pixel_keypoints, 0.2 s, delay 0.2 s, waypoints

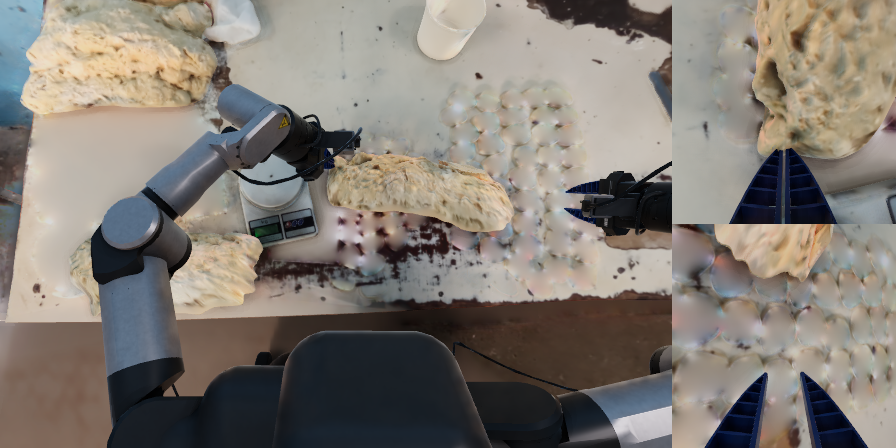R 511 -50 867, -38 -12 92, 0 -99 -13, 32. L -14 -138 918, 45 17 88, 0 98 -18, 2. Camera 906, 1 -22 -97

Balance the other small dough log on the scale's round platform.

R795471499736481499737449500 L469382497497411497497401495
